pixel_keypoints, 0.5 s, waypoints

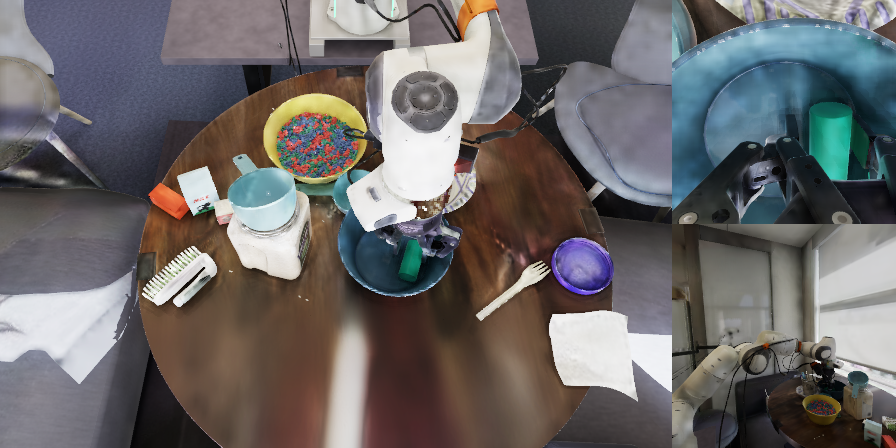R 119 42 844, 8 49 87, 92 29 -25, 42. Camera 798, 0 -45 -89

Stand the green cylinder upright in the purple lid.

R576477504554529503594546501
